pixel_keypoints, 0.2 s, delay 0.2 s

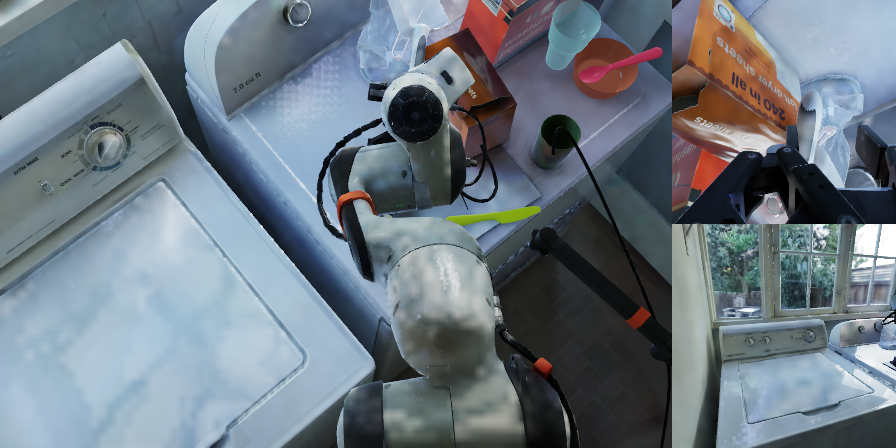R 126 -218 1262, 8 -24 97, -99 -13 5, 44. Camera 1295, 0 -34 -94

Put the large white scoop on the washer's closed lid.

R579305503598300503557291503
